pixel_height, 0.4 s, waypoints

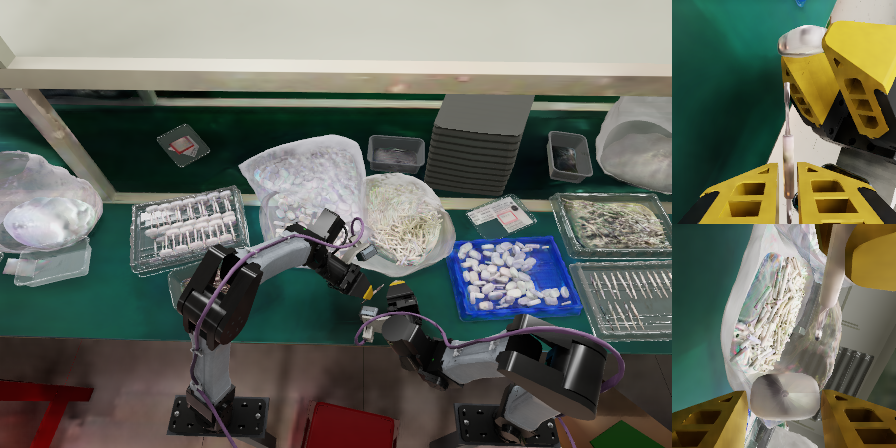R 141 873 379, -5 30 95, -27 -92 28, 33. L 65 868 370, 76 55 -34, 36 -80 -48, 5. Camera 965, -1 84 54, 100 1 0

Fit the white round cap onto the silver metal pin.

R392284098502497504467 L368294094502500501495
